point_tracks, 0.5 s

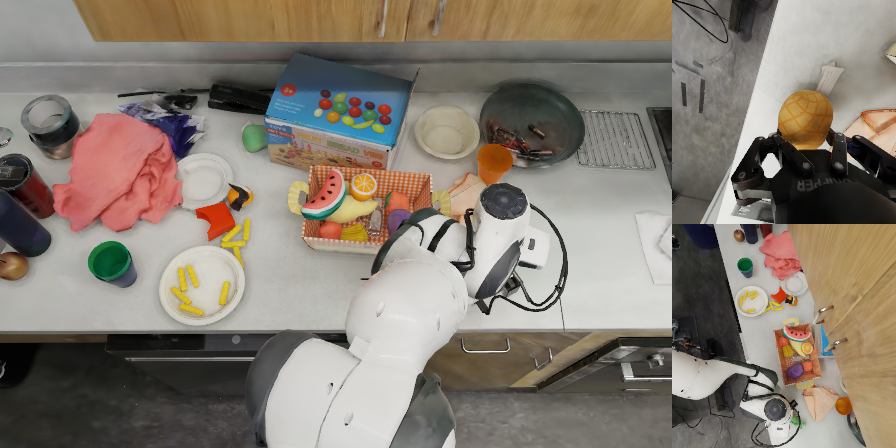R 320 104 1107, 20 41 89, -43 -78 45, 72. Camera 1073, 0 -46 -89
0: (494.1, 253.3, 1.000)
1: (502.8, 292.4, 1.086)
2: (478.0, 256.2, 1.127)

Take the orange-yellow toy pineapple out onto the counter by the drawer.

0: (497.6, 250.4, 1.002)
1: (499.9, 279.2, 1.101)
2: (485.7, 258.8, 1.122)
